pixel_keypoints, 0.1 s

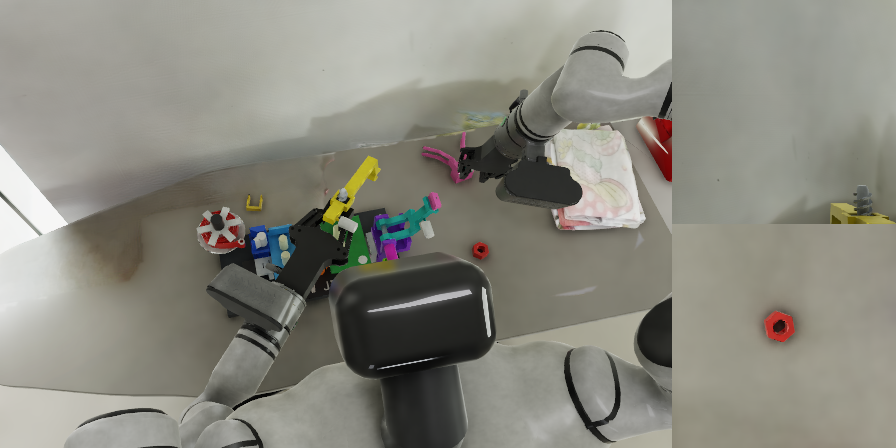R 220 -81 910, -14 24 96, -98 -16 -10, 26. L 3 -15 803, 48 -77 42, 88 42 -23, 22. Camera 870, 0 -48 -88

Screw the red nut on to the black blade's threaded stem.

R673394488657446485632443488 L459588500508488503496480497
